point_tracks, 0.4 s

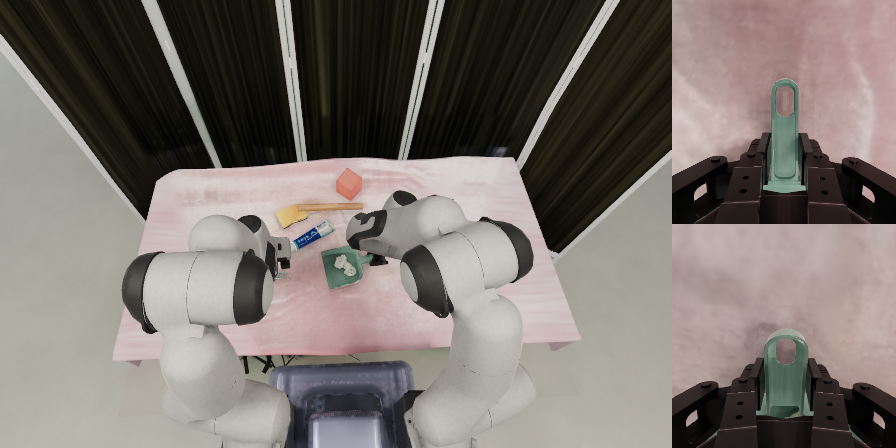R 121 112 1290, -19 55 81, 21 83 -51, 28. L -211 164 1247, 3 49 87, 14 86 -49, 19. Camera 1200, 0 -52 -85
0: (382.8, 239.0, 1.192)
1: (370.5, 251.3, 1.302)
2: (374.2, 263.9, 1.278)
10: (263.5, 259.5, 1.142)
11: (271.0, 280.5, 1.237)
12: (270.3, 269.3, 1.256)

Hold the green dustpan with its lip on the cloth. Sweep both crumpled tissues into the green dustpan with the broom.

0: (382.8, 239.0, 1.192)
1: (370.8, 252.6, 1.299)
2: (373.8, 262.5, 1.280)
10: (264.0, 261.7, 1.169)
11: (270.2, 281.8, 1.264)
12: (269.8, 273.7, 1.279)
